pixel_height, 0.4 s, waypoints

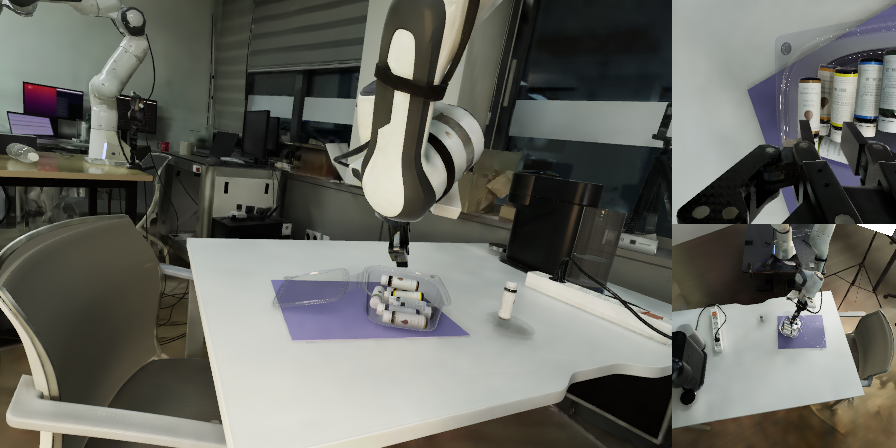R 156 189 714, 30 81 50, -12 55 -83, 28. Camera 302, 3 20 98, 99 -13 0

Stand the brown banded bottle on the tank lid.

R395260101517504493499
